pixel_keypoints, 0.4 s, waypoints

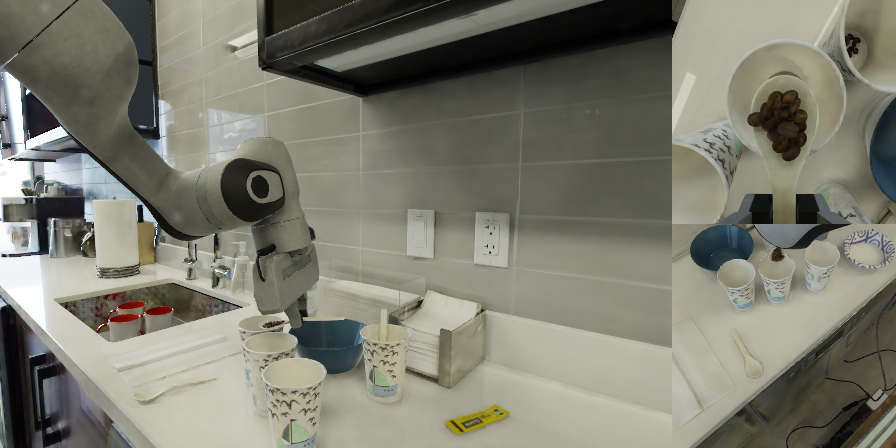R -60 151 620, 21 98 4, 22 -9 97, 12. Camera 367, 0 -100 -9

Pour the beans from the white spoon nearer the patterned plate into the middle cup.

R447532502461644504466635496
